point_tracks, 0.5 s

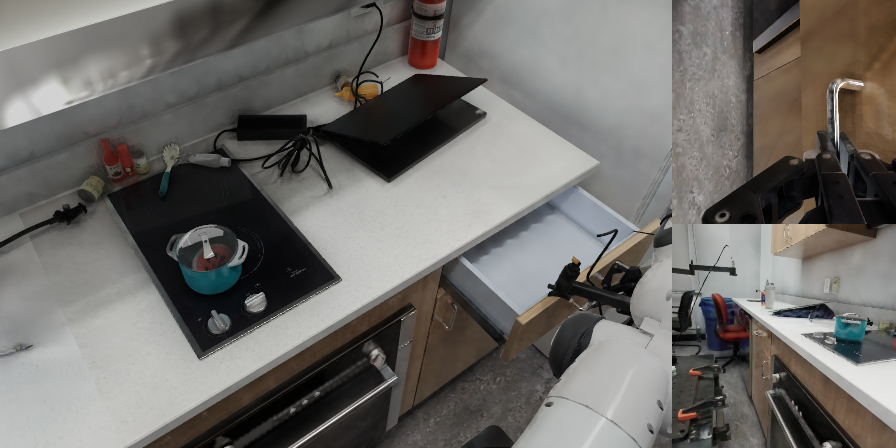R 552 163 1202, -62 40 67, -48 -87 8, 9. Camera 1077, 0 -67 -74
0: (653.2, 282.1, 1.122)
1: (600.2, 307.0, 1.201)
2: (593.0, 294.7, 1.203)

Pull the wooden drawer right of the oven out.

0: (655.7, 282.6, 1.120)
1: (601.6, 305.7, 1.200)
2: (596.6, 297.2, 1.202)
